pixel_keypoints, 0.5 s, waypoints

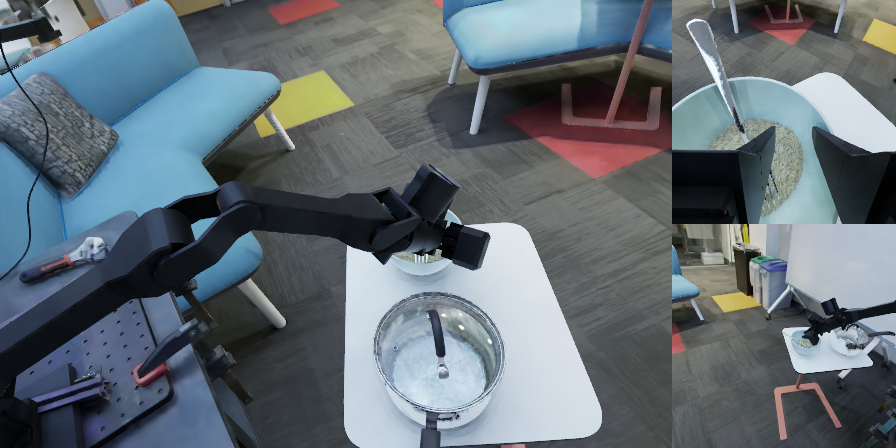R 194 21 728, 58 4 81, 77 28 -57, 34. Camera 628, -18 -69 -70

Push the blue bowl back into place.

R585520493600516491625529495
